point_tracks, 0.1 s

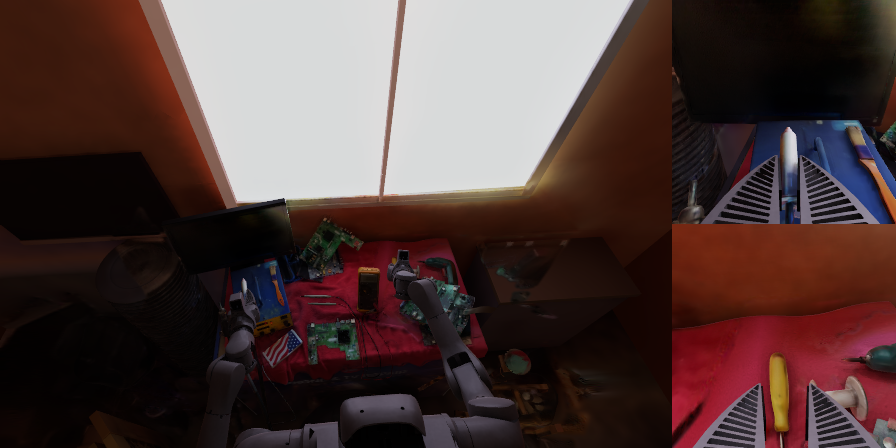R 266 181 1439, 11 -5 99, 99 8 -11, 41. L -337 257 1245, -22 -32 92, 96 -22 15, 17. Camera 1324, -3 -63 -78
0: (400.4, 272.0, 1.320)
1: (391.0, 265.8, 1.442)
2: (405.6, 267.2, 1.435)
10: (243.4, 312.0, 1.134)
11: (249.5, 292.4, 1.247)
12: (239.5, 295.0, 1.242)

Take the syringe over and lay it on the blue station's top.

0: (397.8, 269.9, 1.328)
1: (389.5, 263.7, 1.451)
2: (403.8, 265.7, 1.443)
10: (242.6, 309.3, 1.156)
11: (245.3, 290.8, 1.267)
12: (240.0, 292.3, 1.264)
